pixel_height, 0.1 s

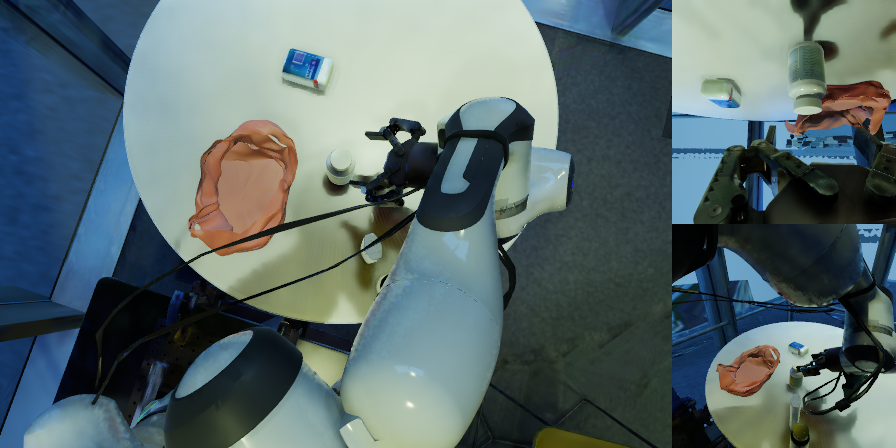R 40 788 228, -78 57 25, -30 -1 -95, 88. Camera 921, 0 99 14, 100 0 0

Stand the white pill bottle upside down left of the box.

R355158129500500500500
